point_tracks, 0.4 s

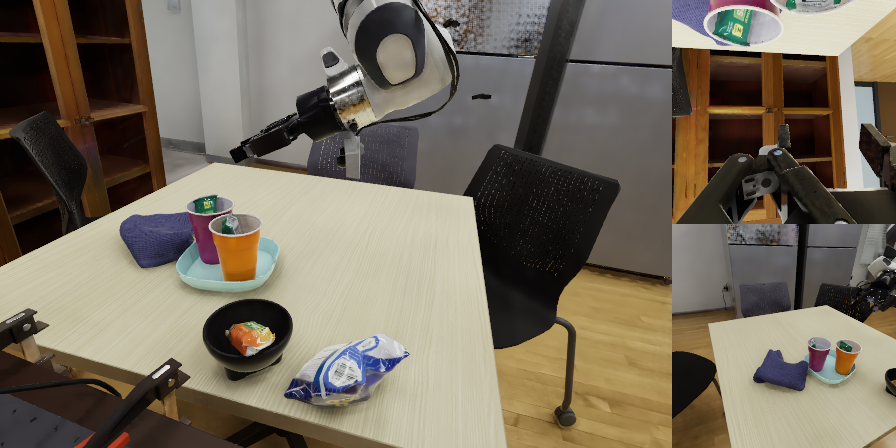R -151 -119 623, -91 35 23, -6 42 -91, 55. Camera 421, 5 -90 -43
0: (308.8, 119.6, 0.596)
1: (248.9, 145.0, 0.657)
2: (235.8, 156.5, 0.589)

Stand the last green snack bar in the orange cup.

done
